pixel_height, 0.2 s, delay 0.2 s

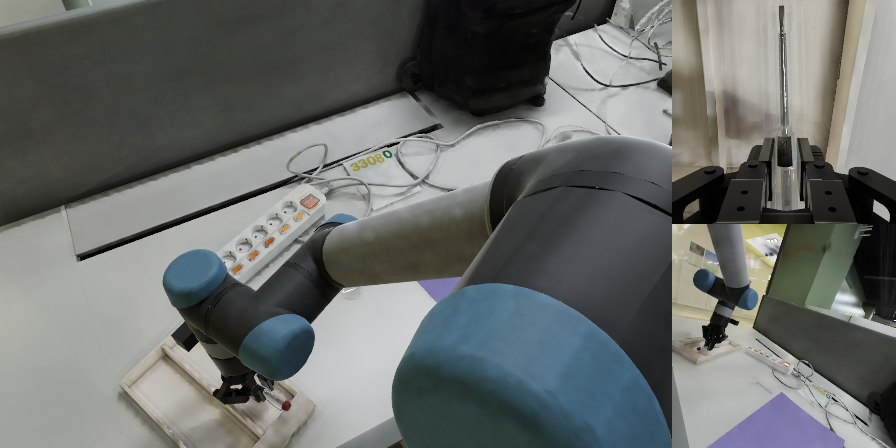R -120 801 281, 18 97 -13, 58 0 81, 13. Camera 853, 0 80 61, 100 0 0

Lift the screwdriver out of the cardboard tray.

R290353056515504520487
